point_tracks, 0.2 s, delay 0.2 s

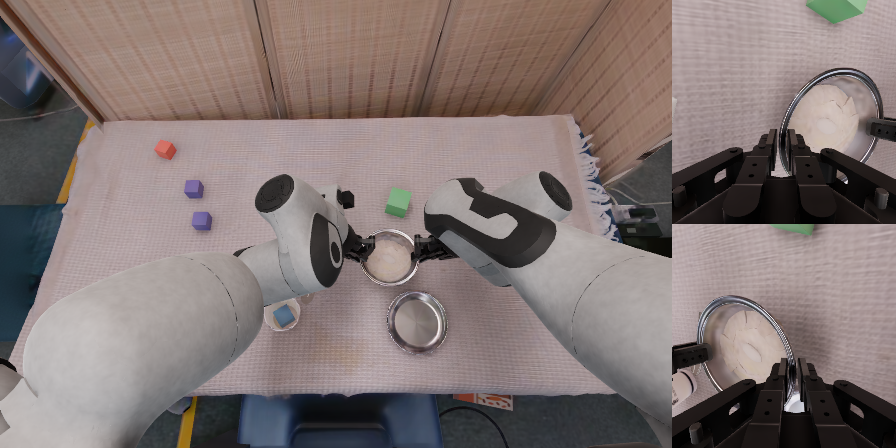R 185 70 806, -41 36 84, 91 19 36, 9. L 51 70 810, 43 35 83, 90 -16 -40, 10. Camera 858, 0 -39 -92
0: (457.9, 237.8, 0.705)
1: (414.7, 254.9, 0.800)
2: (425.8, 257.0, 0.811)
10: (335.5, 238.2, 0.711)
11: (365.5, 254.9, 0.804)
12: (352.9, 256.6, 0.816)

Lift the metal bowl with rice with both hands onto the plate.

0: (485.9, 274.6, 0.658)
1: (438.0, 288.4, 0.754)
2: (445.7, 289.4, 0.762)
10: (356.3, 275.5, 0.660)
11: (383.0, 289.5, 0.755)
12: (373.8, 290.4, 0.763)
